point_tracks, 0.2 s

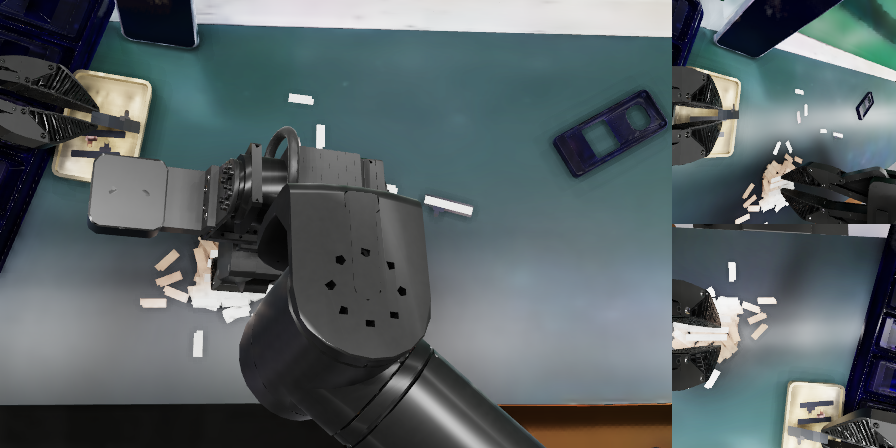R -98 23 821, -33 15 93, 5 -98 18, 17. L -215 -92 821, 73 17 66, -5 98 -19, 9. Camera 850, 5 -18 -98
0: (256.9, 230.9, 0.709)
1: (220.3, 272.6, 0.817)
2: (223.3, 230.0, 0.824)
10: (-56.1, 79.4, 0.741)
11: (82.7, 133.1, 0.818)
12: (86.1, 100.1, 0.823)

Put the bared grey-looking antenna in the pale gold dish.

0: (256.5, 231.0, 0.709)
1: (219.9, 273.5, 0.817)
2: (223.0, 229.6, 0.824)
10: (-67.5, 66.8, 0.743)
11: (72.6, 117.5, 0.820)
12: (75.3, 91.7, 0.824)
